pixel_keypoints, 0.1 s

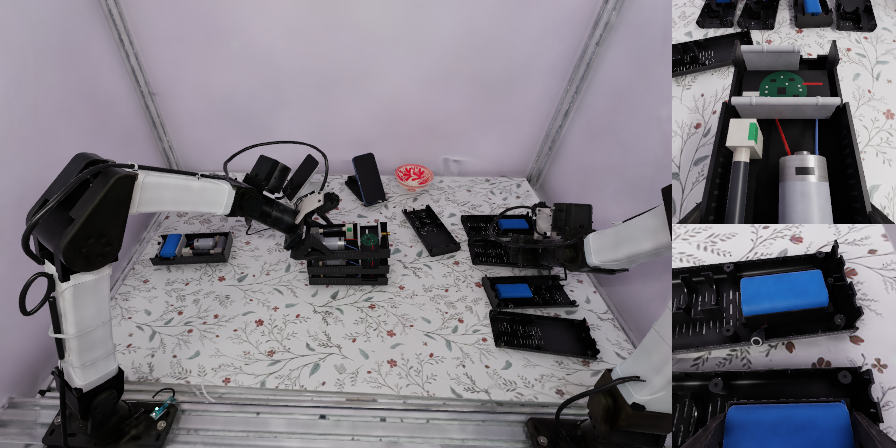R 467 62 837, 10 2 100, 99 7 -10, 73. L -16 35 749, 83 41 37, -1 69 -73, 84. Camera 643, -1 -74 -67

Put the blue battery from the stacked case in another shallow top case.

R715545501673539500705544503 L446495514492552520493509508
